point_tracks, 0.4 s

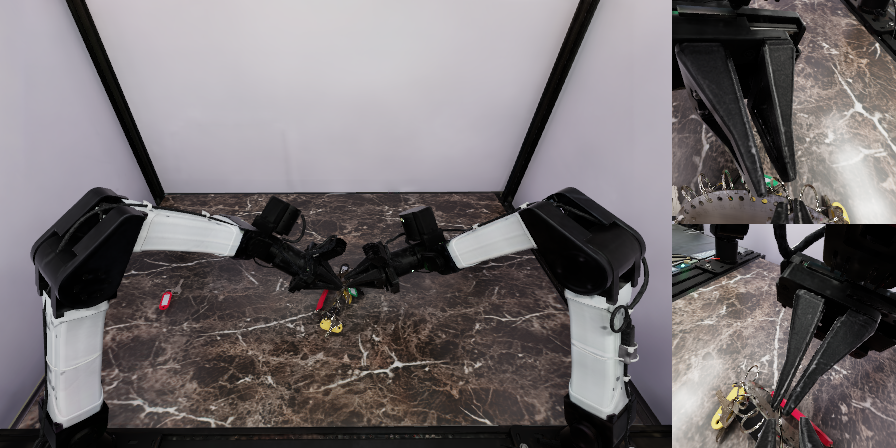R 33 120 718, -94 34 0, -28 -79 54, 15. L 0 130 716, 84 49 22, -16 62 -77, 2. Camera 656, 0 -76 -65
0: (404.2, 261.2, 0.718)
1: (354.0, 287.4, 0.708)
2: (348.9, 272.9, 0.727)
10: (286.9, 258.2, 0.690)
11: (335.1, 288.6, 0.708)
12: (336.8, 280.7, 0.725)

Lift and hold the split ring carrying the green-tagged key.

0: (404.9, 262.3, 0.717)
1: (354.8, 288.7, 0.707)
2: (349.8, 274.8, 0.726)
10: (286.9, 257.1, 0.688)
11: (335.6, 286.9, 0.706)
12: (337.2, 279.8, 0.721)
